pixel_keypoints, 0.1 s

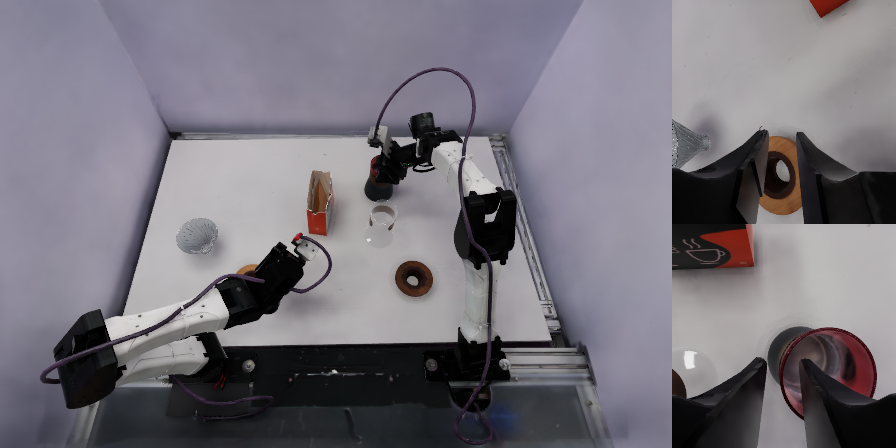R 121 -142 1047, -74 13 66, 24 -87 43, 26. L -142 91 918, 11 -47 88, 78 59 22, 21. Camera 953, 0 -51 -86

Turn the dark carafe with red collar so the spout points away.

R583406489544432489547413490 L416592509436553508418539504
